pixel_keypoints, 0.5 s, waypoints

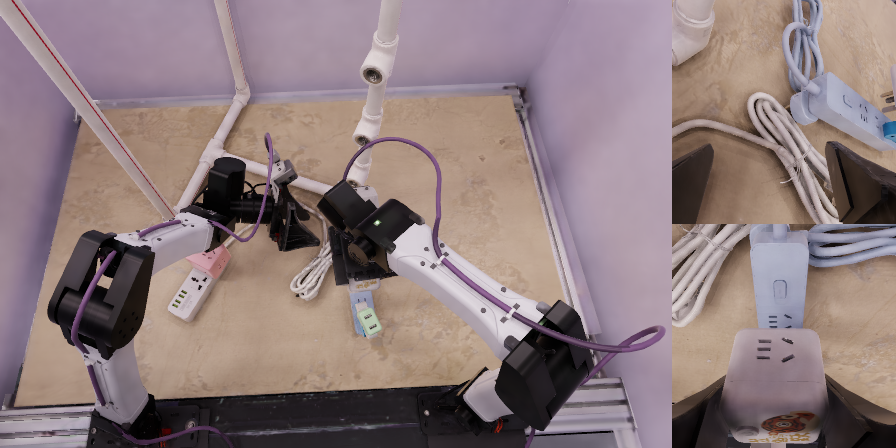R 47 93 817, -7 18 98, 98 -15 9, 58. L -53 5 911, 95 4 32, 25 56 -79, 86. Camera 909, 0 -41 -91

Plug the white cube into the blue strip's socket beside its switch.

R534573514509584514542576511 L416500500480528497470482502
